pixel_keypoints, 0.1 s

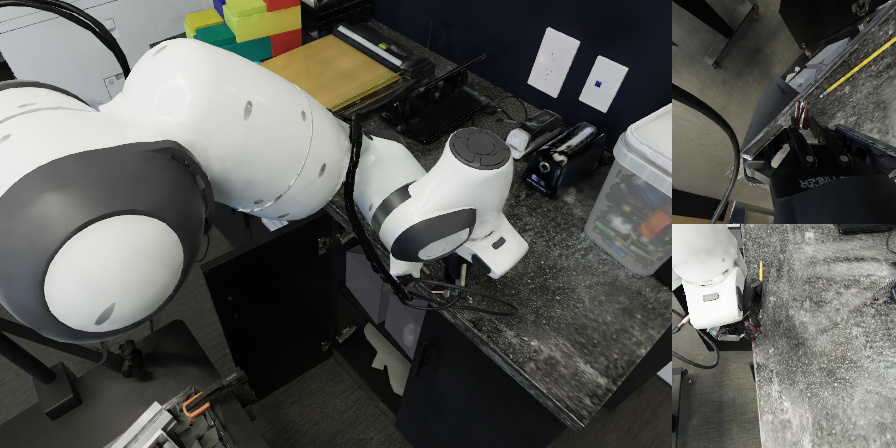R 198 100 836, 10 54 83, 9 -84 54, 30. Camera 763, 0 -65 -76

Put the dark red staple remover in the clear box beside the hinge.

R571578469574622491573605470
